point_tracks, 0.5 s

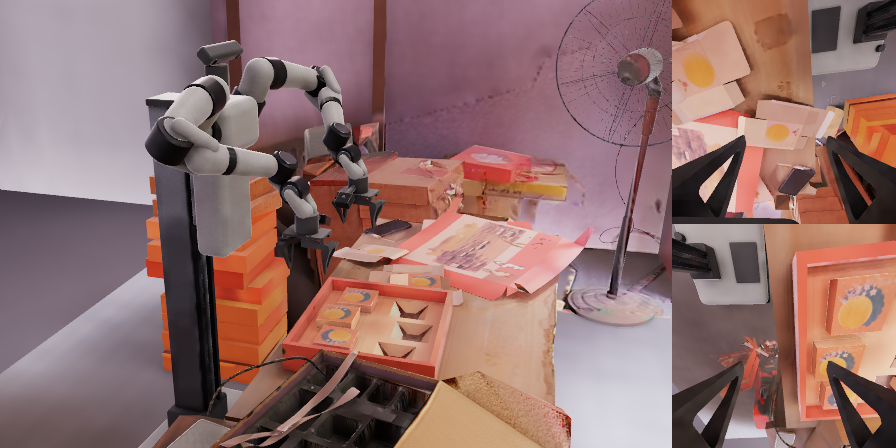R -68 101 1734, 0 94 34, 94 12 -33, 89. L 64 -8 2036, 2 93 36, -89 -14 43, 89. Camera 824, 0 -94 -34
0: (306.8, 219.2, 1.693)
1: (286.8, 263.1, 1.752)
2: (328.9, 269.4, 1.716)
10: (358.3, 180.6, 1.993)
11: (341.5, 218.6, 2.059)
12: (376.4, 224.1, 2.012)

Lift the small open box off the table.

0: (307.6, 218.8, 1.692)
1: (287.6, 262.8, 1.751)
2: (329.7, 269.0, 1.715)
10: (363.4, 181.9, 1.970)
11: (349.6, 220.5, 2.041)
12: (382.8, 225.8, 1.981)
